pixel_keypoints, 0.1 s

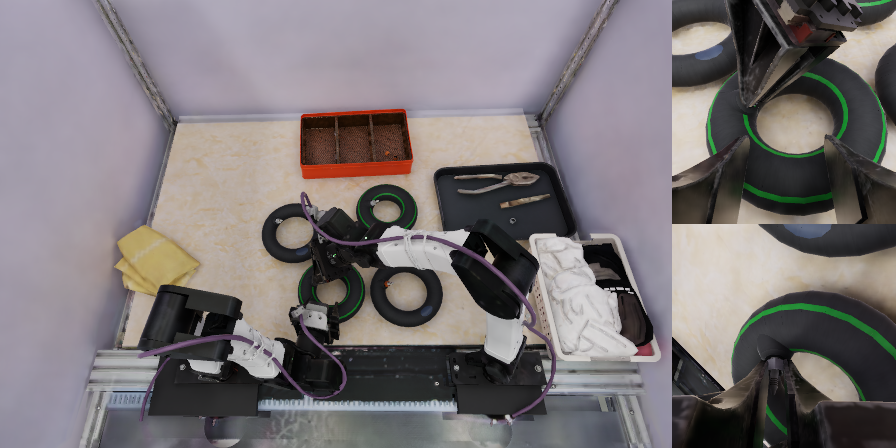R -44 130 980, -58 28 77, 75 -19 63, 12. L -31 184 948, 22 -80 55, 98 17 -13, 57. Camera 979, -4 -48 -88

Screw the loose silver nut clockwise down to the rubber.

R511564507478577510485581500 L472700512502636523474623520
